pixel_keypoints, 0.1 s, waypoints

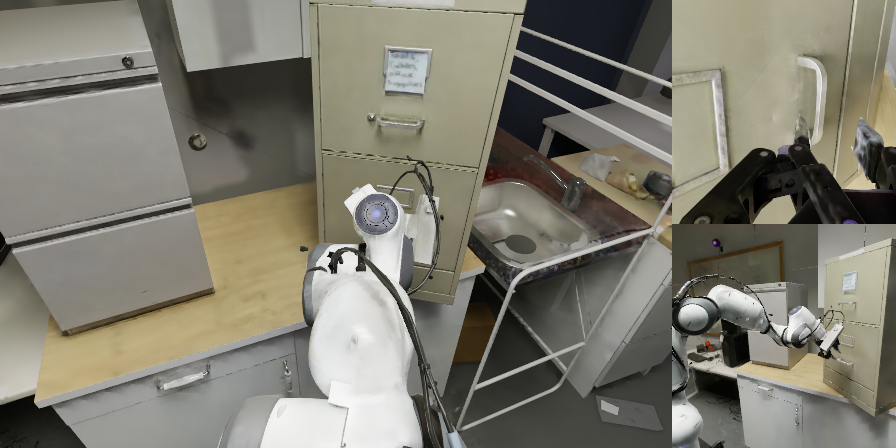R 120 32 1007, 16 14 98, -16 98 -11, 39. Camera 929, -1 -78 -63

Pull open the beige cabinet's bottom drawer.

R550518571555507563551546563
